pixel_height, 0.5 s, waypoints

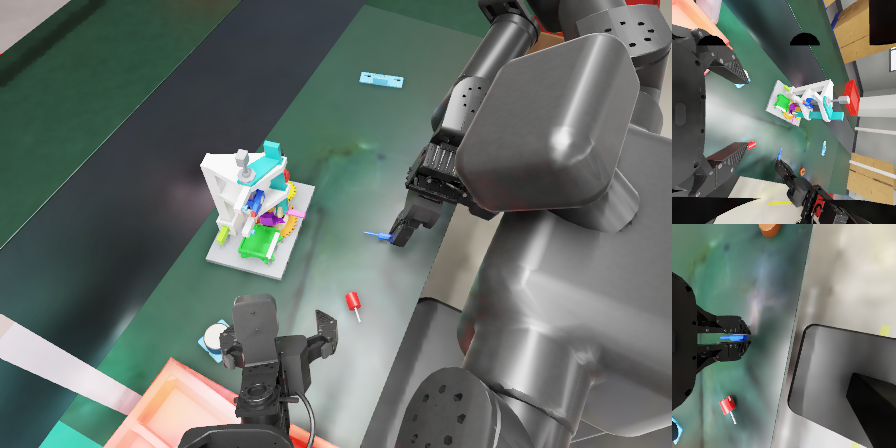R 127 856 494, -24 97 6, -25 0 -97, 12. L -86 696 255, -8 71 70, 99 0 12, 108. Camera 886, 0 85 52, 100 0 0

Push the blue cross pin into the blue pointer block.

R395228059500500501488 L281318190500500500499
